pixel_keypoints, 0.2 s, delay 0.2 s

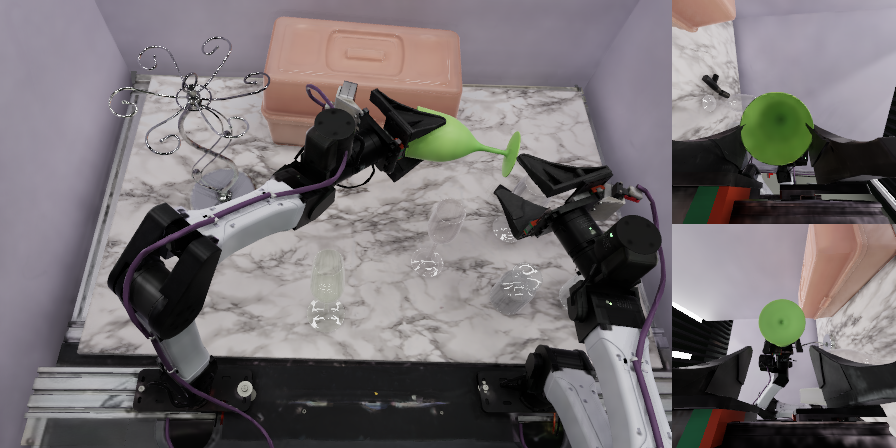R 286 -72 782, -37 -83 42, -6 48 88, 90. L 150 -144 812, 80 -48 35, 9 -48 -87, 81. Camera 936, 3 -49 -87

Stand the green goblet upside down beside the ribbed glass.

R725526505701397500670457505 L533417494595348515586382472
